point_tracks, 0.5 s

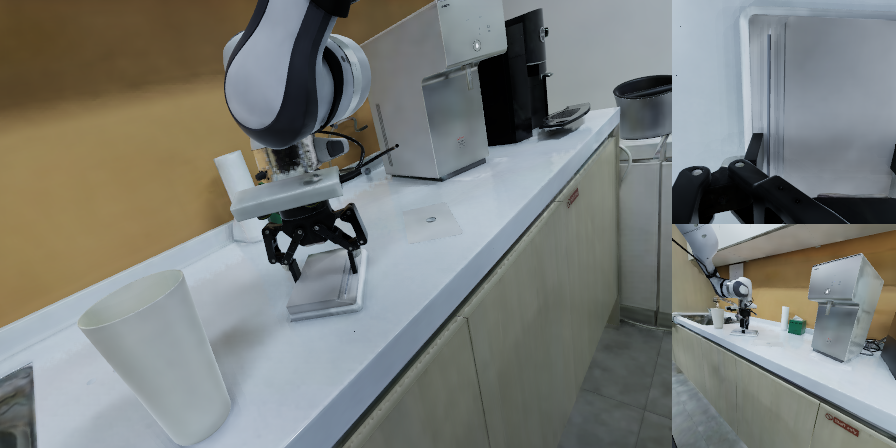R -13 83 536, 28 91 32, -95 22 21, 83. Camera 254, -27 -91 -32
0: (303.6, 205.7, 0.498)
1: (360.3, 271.5, 0.525)
2: (296.5, 284.2, 0.546)

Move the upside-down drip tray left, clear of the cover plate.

0: (295.9, 185.2, 0.487)
1: (353.3, 254.0, 0.515)
2: (288.2, 266.8, 0.536)
